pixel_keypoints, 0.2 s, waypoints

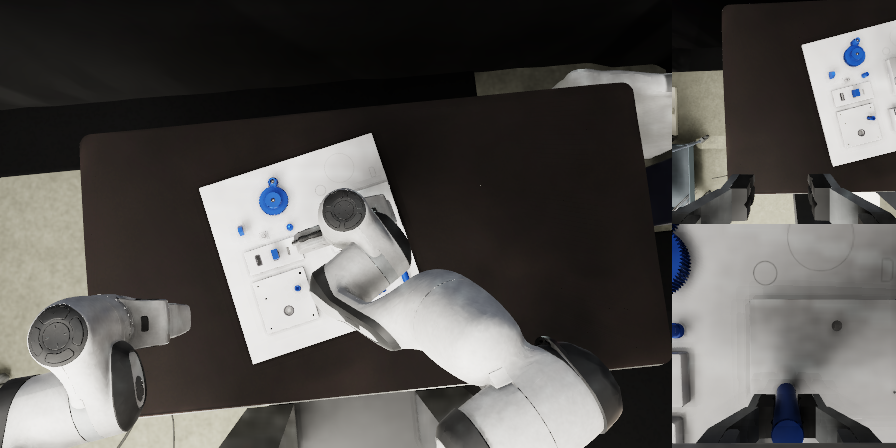R 19 19 1239, 2 14 99, 95 -32 2, 15. L -324 154 983, -2 9 100, 100 -7 2, 37. Camera 1285, 0 -10 -99

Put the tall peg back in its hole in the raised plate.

R511506504503518504517512504 L273651500315641500283645500
